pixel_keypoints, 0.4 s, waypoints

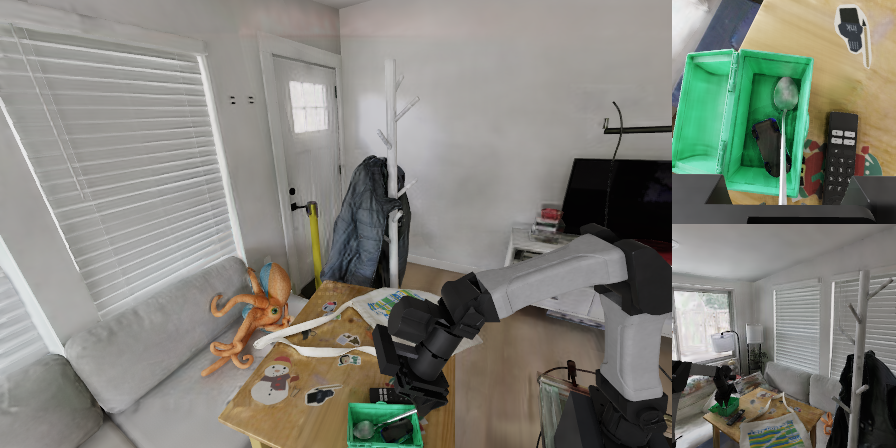R 170 358 539, -35 88 33, -4 -36 93, 30. Camera 621, -6 -93 -36

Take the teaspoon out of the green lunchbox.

R616711508593796504583754513
